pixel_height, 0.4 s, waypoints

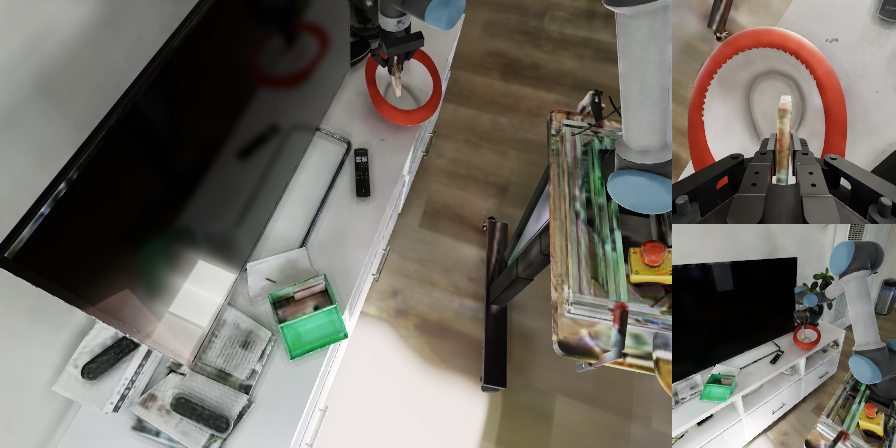R 145 858 893, 11 99 6, -96 12 -24, 12. Camera 1215, -1 89 45, 100 2 0

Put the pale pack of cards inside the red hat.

R394082302501499500489
